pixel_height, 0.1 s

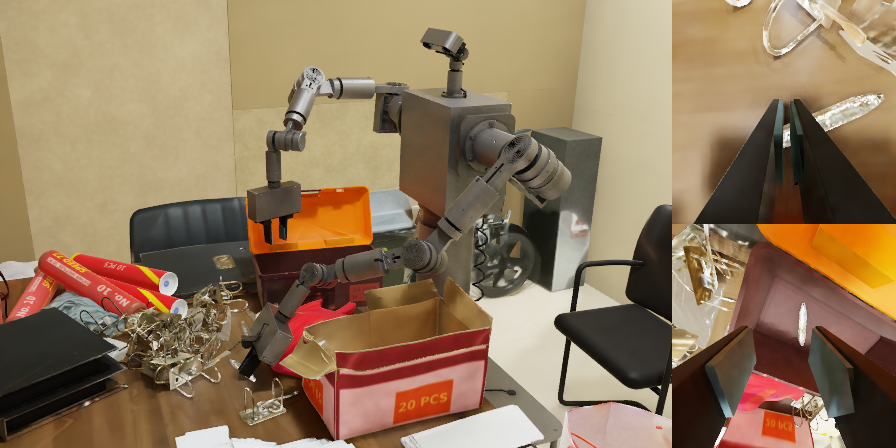R -171 730 1895, 0 100 -1, 77 0 63, 41. L -213 911 1486, -55 82 -15, -25 0 97, 4. Camera 934, 0 34 94, 100 0 0

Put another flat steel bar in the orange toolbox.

R276237204500500500499 L247366023501498497499
